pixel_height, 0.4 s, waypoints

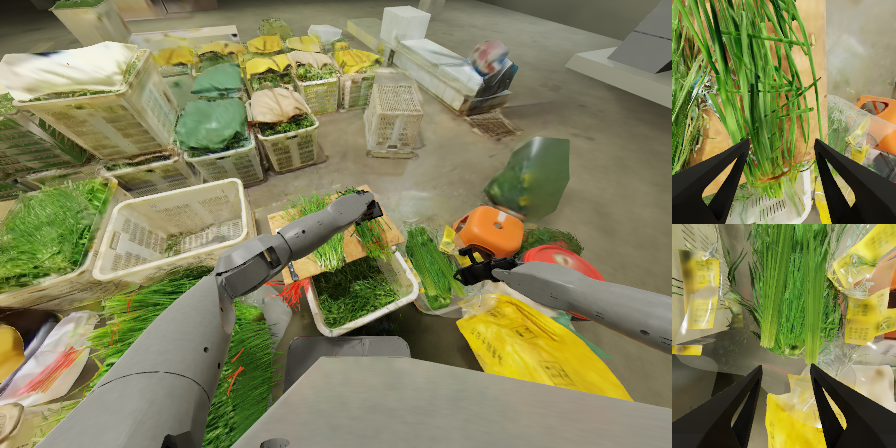R 549 802 251, -9 97 22, 94 1 33, 57. L 153 715 490, 22 92 32, 92 -31 23, 77. Base. Camera 1176, 1 84 54, 100 -1 0

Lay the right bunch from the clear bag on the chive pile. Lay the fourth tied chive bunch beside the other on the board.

R463271342503500500501 L361214500506507497501 B500500500
